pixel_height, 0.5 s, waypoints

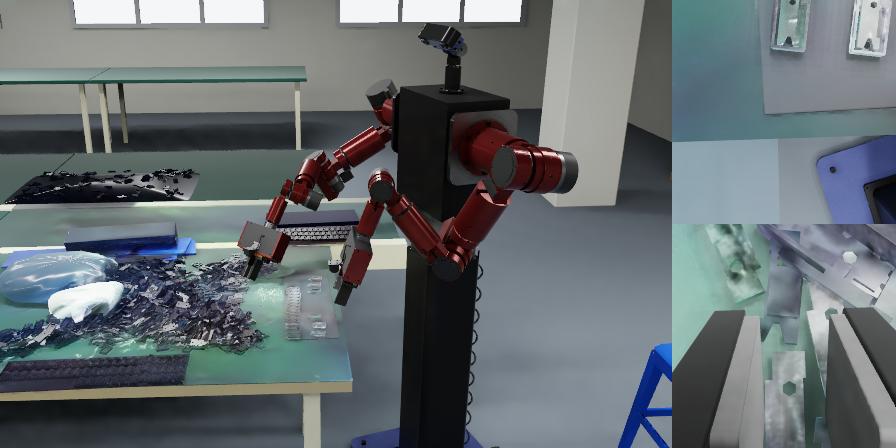R -252 837 1862, -38 82 -43, -76 -1 65, 15. L 12 737 1536, -34 94 -1, -3 0 100, 70. Camera 855, 0 34 94, 100 0 0

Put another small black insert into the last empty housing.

R251275017500500500486 L341292118500500500501
